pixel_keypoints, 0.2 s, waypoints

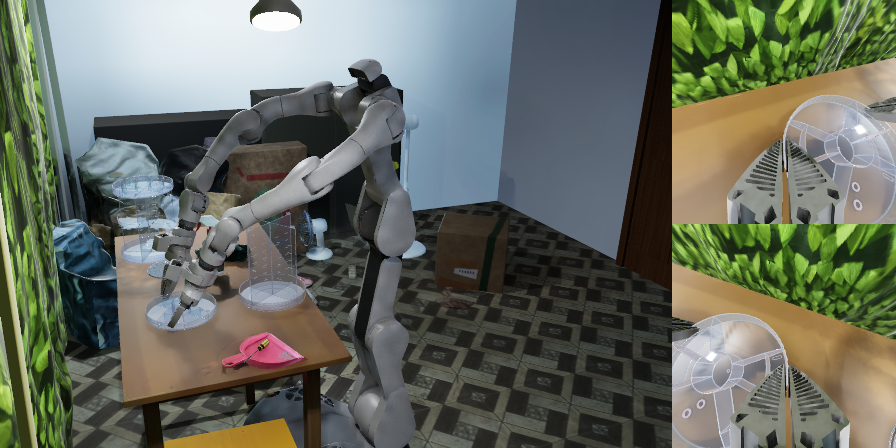R -583 241 2053, -30 95 5, -68 -25 69, 5. L -508 307 1869, -52 78 36, 1 -42 91, 6. Base. Camera 957, 0 -94 -34

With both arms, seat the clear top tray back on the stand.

R341544496331596498330593494 L354594496339633494337638498 B499501500
